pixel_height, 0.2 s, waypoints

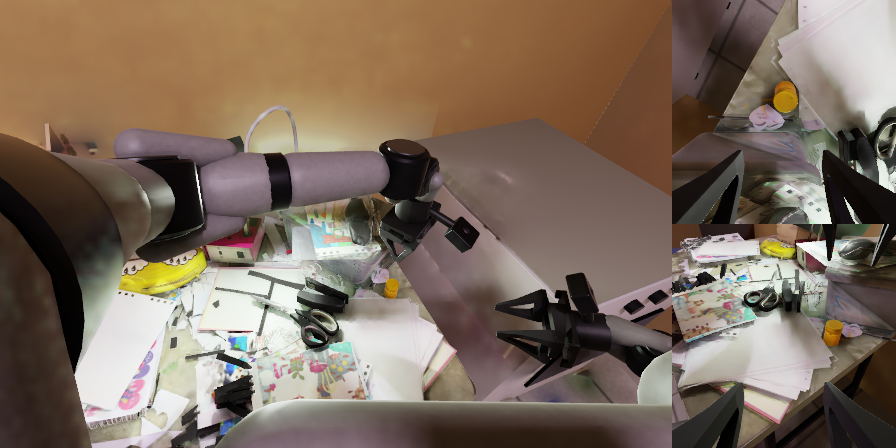R 283 492 280, -93 25 28, 29 1 96, 50. L 133 464 414, 0 100 -1, -59 0 -80, 49. Base. Camera 618, 1 70 72, 100 -1 0

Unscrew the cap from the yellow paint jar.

R504321126500500500501 L402251139502500500501
